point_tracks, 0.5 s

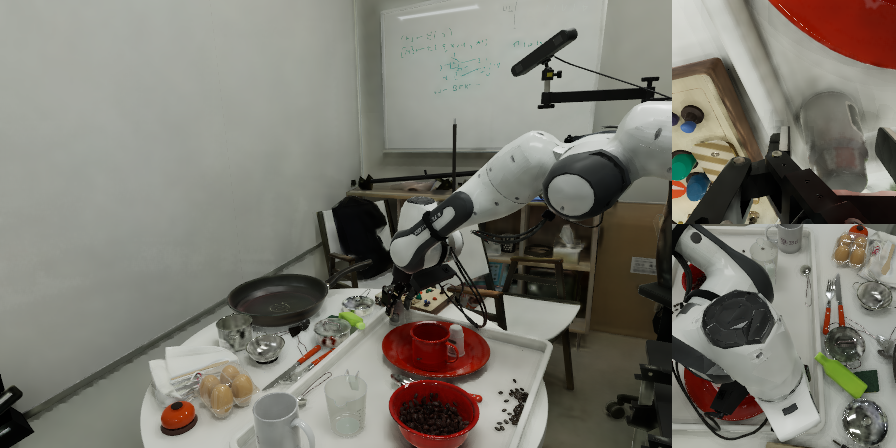R 174 241 1243, -11 88 46, -80 20 -56, 64. Camera 607, -5 -96 -26
0: (405.5, 274.4, 1.188)
1: (408.5, 305.4, 1.267)
2: (386.9, 314.6, 1.220)

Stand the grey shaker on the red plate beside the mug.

0: (405.4, 273.9, 1.187)
1: (408.4, 304.9, 1.266)
2: (386.8, 314.1, 1.218)
